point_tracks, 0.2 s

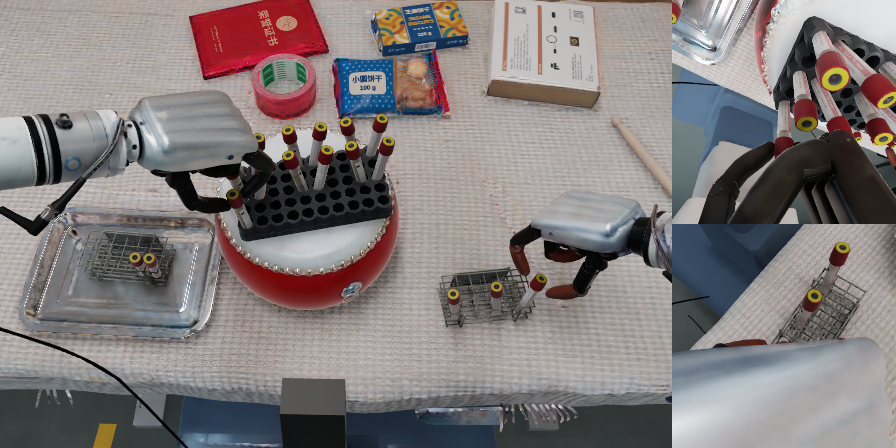R 248 70 704, -39 77 51, -64 -63 44, 30, tips -14 94 123, -30 119 150, -27 73 82, -42 76 72, -57 80 60. L -107 -25 616, 30 72 63, 83 -52 20, 15, tips 7 100 117, 28 116 144, 27 80 87, 42 86 73, 58 86 61. Camera 722, -2 -51 -86
0: (600.6, 204.3, 0.643)
1: (555.6, 294.9, 0.693)
2: (523.2, 267.8, 0.715)
3: (-0.014, 0.094, 0.123)
4: (-0.030, 0.119, 0.150)
5: (-0.027, 0.073, 0.082)
6: (-0.042, 0.076, 0.072)
7: (-0.057, 0.080, 0.060)
10: (183.9, 105.3, 0.540)
11: (249.7, 192.3, 0.619)
12: (221.5, 209.0, 0.612)
13: (0.007, 0.100, 0.117)
14: (0.028, 0.116, 0.144)
15: (0.027, 0.080, 0.087)
16: (0.042, 0.086, 0.073)
17: (0.058, 0.086, 0.061)

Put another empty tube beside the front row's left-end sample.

0: (598.3, 206.6, 0.646)
1: (555.5, 298.1, 0.696)
2: (519.5, 267.6, 0.720)
10: (183.9, 105.3, 0.540)
11: (243.7, 195.8, 0.618)
12: (227.5, 205.4, 0.614)
